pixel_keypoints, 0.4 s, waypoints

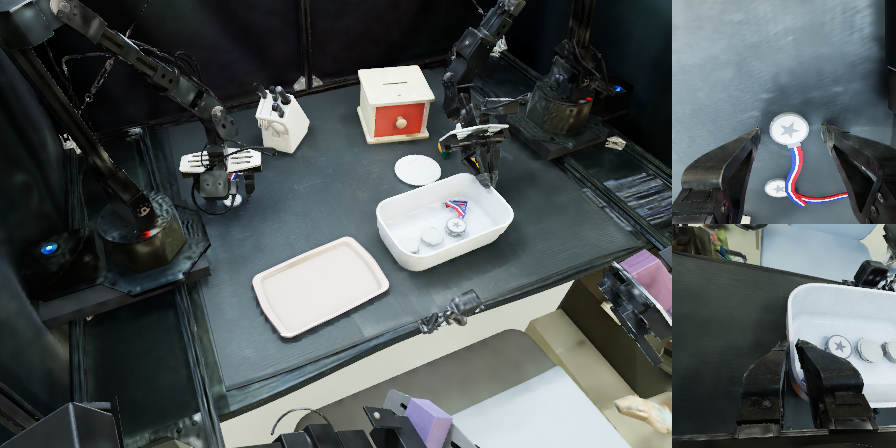R 298 -79 902, 28 94 -18, -88 17 -44, 5. L -217 -57 965, 0 68 73, -99 8 -8, 59. Camera 680, 0 -68 -73

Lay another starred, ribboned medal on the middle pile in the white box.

R632356500656438499648441501 L386391500385460502407458499
